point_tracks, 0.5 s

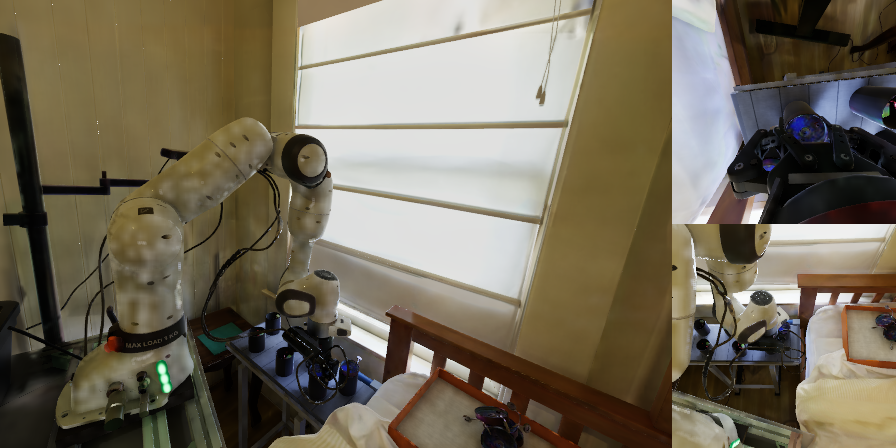R -56 476 845, -8 97 22, -71 -21 67, 62. Camera 556, 7 -97 -22
0: (320.5, 343.8, 0.818)
1: (327.2, 385.8, 0.817)
2: (309.5, 370.2, 0.872)

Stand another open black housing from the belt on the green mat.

0: (319.7, 341.4, 0.816)
1: (329.6, 386.0, 0.807)
2: (306.2, 365.8, 0.879)
